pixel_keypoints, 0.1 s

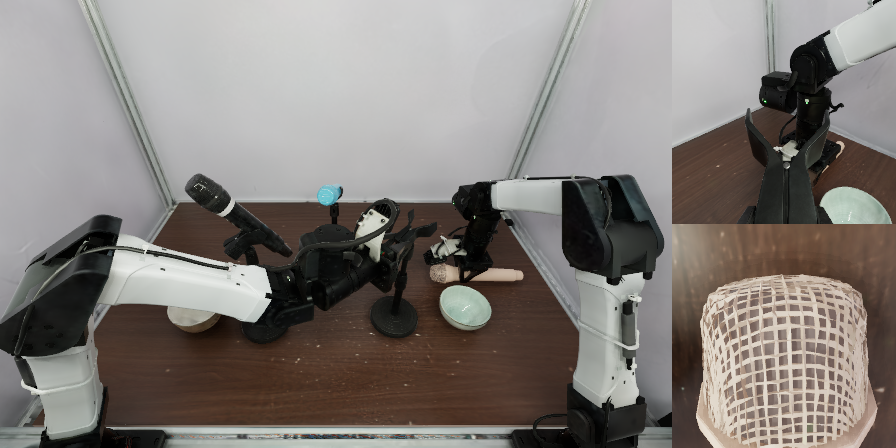R 323 128 816, -5 79 61, -1 -61 79, 34. L 115 34 578, 75 -36 56, 66 47 -58, 29. Camera 645, 0 -78 -63

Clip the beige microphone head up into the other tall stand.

R644508476629567497627558464 L516571498567533514559524485
